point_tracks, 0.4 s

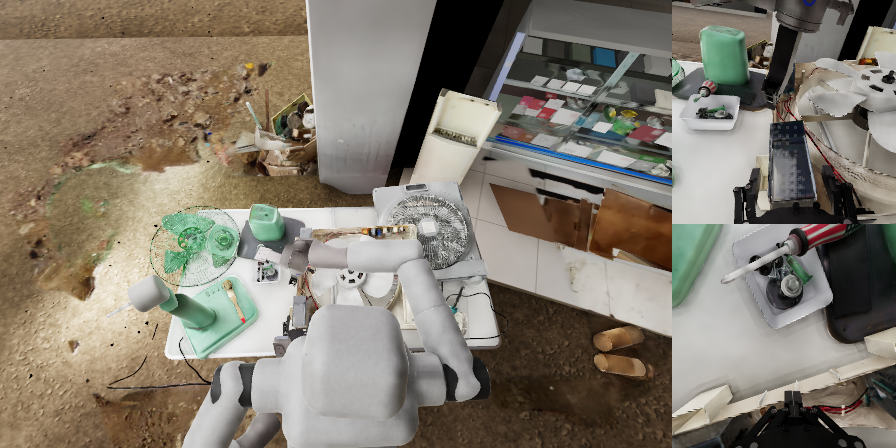R -145 199 1152, -11 39 91, 37 -84 41, 0. L -126 328 1069, 8 -71 70, 99 -5 -16, 69. Camera 1195, 0 -46 -89
0: (296.6, 269.4, 1.042)
1: (295.6, 280.3, 1.148)
2: (297.9, 275.4, 1.156)
10: (293.5, 354.5, 0.986)
11: (312.1, 319.4, 1.062)
12: (287.0, 319.3, 1.076)

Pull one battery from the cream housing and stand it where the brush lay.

0: (297.0, 269.9, 1.046)
1: (295.9, 280.7, 1.152)
2: (298.2, 275.8, 1.160)
10: (294.5, 352.9, 0.998)
11: (313.0, 318.2, 1.074)
12: (287.9, 318.2, 1.088)
